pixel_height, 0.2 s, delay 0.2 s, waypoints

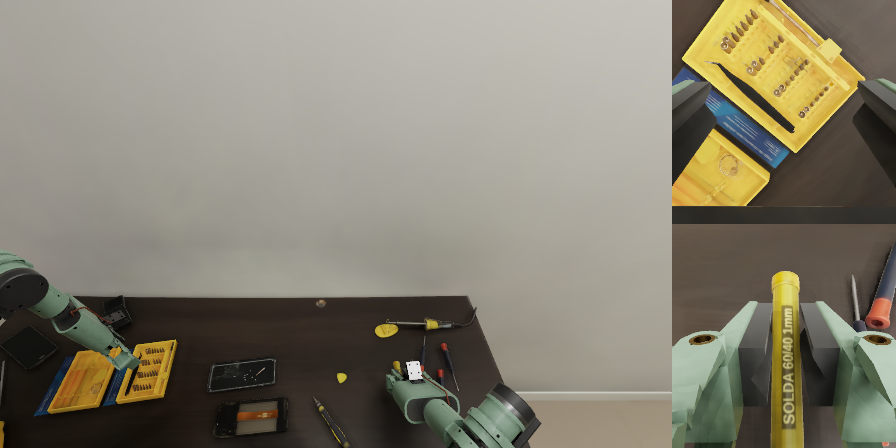R 158 740 384, -8 72 68, 100 2 9, 14. L -468 673 398, 13 98 16, 77 1 -64, 67. Base. Camera 793, 0 61 80, 100 -1 0

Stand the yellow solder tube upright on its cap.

R401375055488508507498 L127353120500500500502 B500500500
